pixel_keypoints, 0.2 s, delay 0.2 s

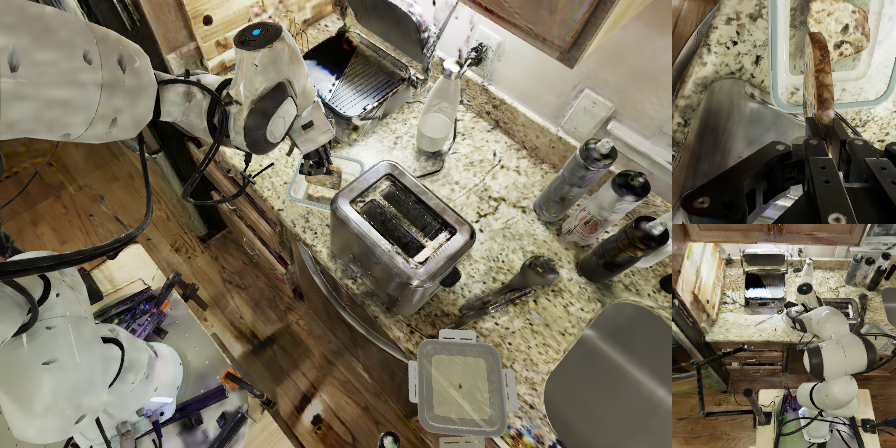R -20 -119 847, 25 41 88, 29 -90 34, 12. Camera 872, 0 -48 -88

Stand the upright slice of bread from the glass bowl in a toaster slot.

R471365494487424496491409494
